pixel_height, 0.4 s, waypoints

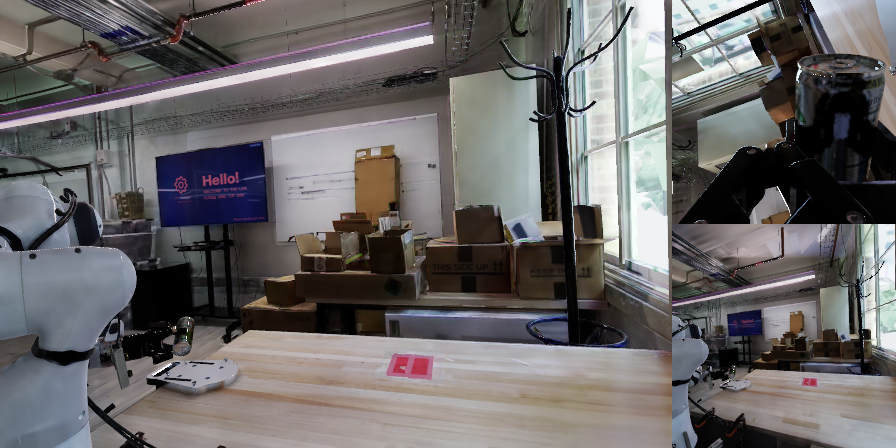R -503 377 1083, 94 1 35, -13 94 31, 53. Camera 501, 0 5 100, 100 7 0

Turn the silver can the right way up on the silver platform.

R184336132421500469460
